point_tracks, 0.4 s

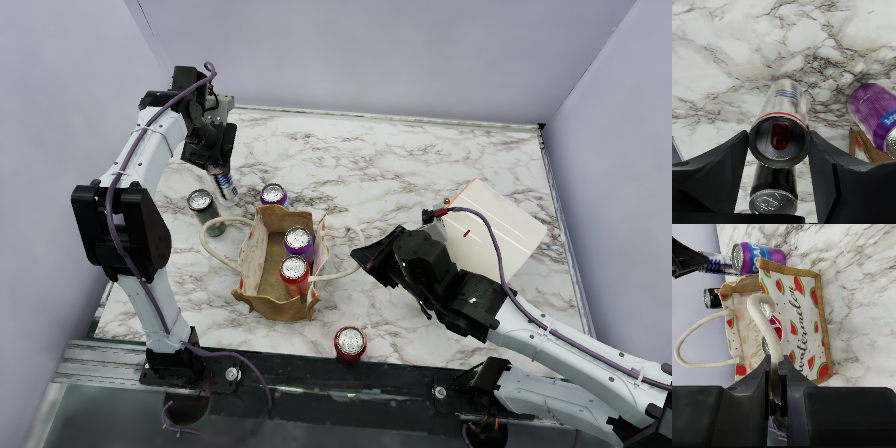R 48 56 717, -44 -40 80, 60 54 59, 9. L -281 -139 878, 5 10 99, 98 18 -7, 53. Camera 855, 2 -48 -88
0: (395.9, 286.4, 0.620)
1: (356.5, 249.5, 0.709)
2: (364.8, 256.7, 0.725)
10: (195.3, 150.3, 0.759)
11: (232.0, 168.0, 0.875)
12: (202.4, 162.9, 0.880)

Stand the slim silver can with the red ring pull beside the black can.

0: (395.9, 286.4, 0.620)
1: (357.0, 249.9, 0.709)
2: (364.4, 256.3, 0.725)
10: (192.9, 154.3, 0.759)
11: (222.4, 169.2, 0.876)
12: (209.7, 166.8, 0.879)
